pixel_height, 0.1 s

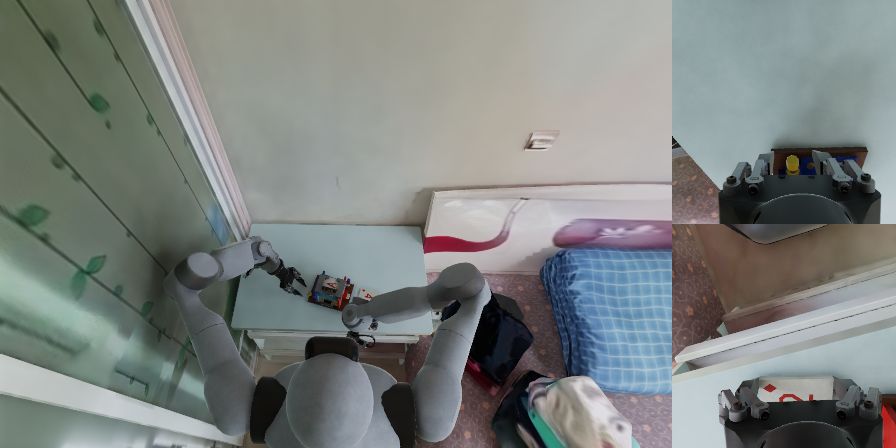R 76 1388 474, 8 96 26, -96 0 29, 82. L -158 1357 600, 51 84 -16, 29 0 96, 44. Camera 1396, -1 83 56, 100 2 0

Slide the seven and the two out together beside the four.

R361323008500500500488 L302290038500500500501
